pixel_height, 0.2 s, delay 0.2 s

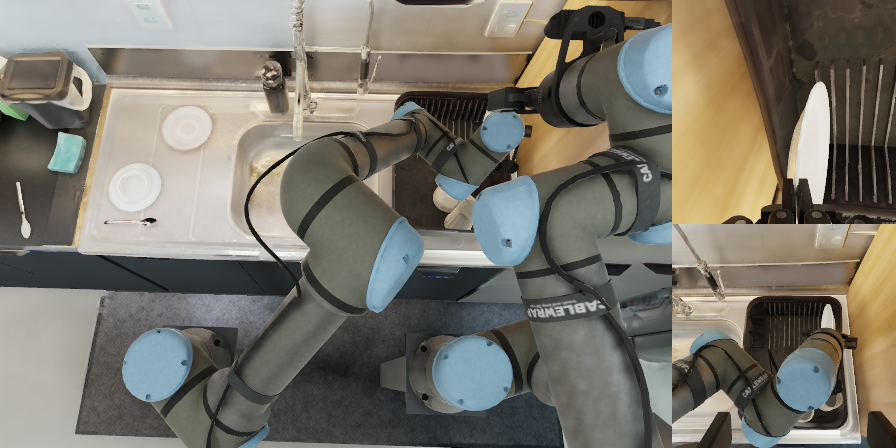R 284 606 385, 0 89 46, 100 1 -3, 88. L 397 1003 572, 31 83 46, -95 23 22, 4. Camera 1204, -1 95 31, 100 1 0

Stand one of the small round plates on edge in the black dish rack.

L500132192500500500496
